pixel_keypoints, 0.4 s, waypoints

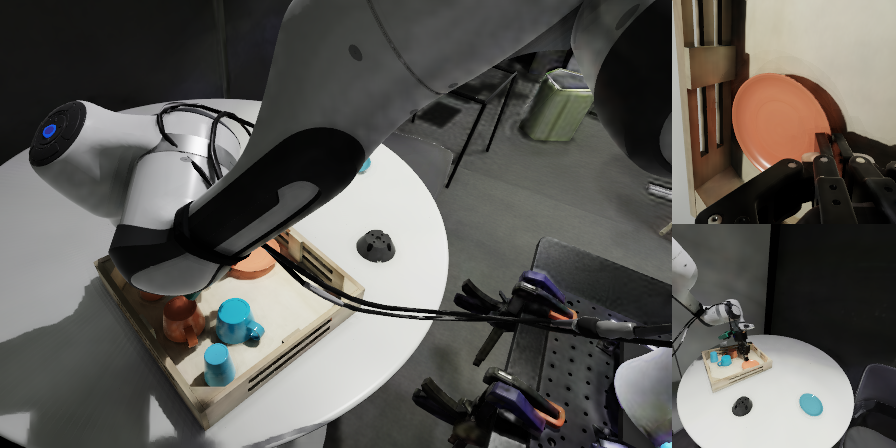R -178 62 664, 21 42 88, -62 75 -22, 4. Camera 542, 10 -73 -68

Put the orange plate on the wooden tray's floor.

R349514511392549510384562512
